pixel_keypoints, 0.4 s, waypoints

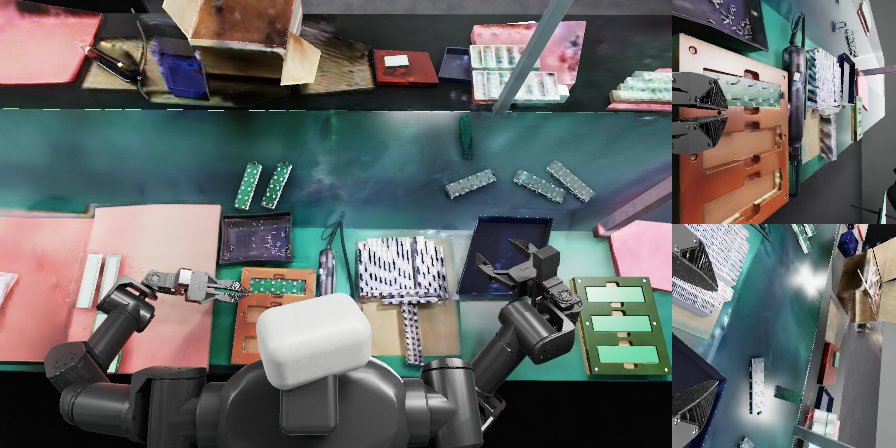R 406 57 1149, -32 -51 80, 92 -36 14, 92. L -264 202 1278, 90 19 40, -5 94 -33, 4. Camera 1337, -1 -35 -94

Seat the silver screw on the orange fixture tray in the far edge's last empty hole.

L392577457425597488426589485
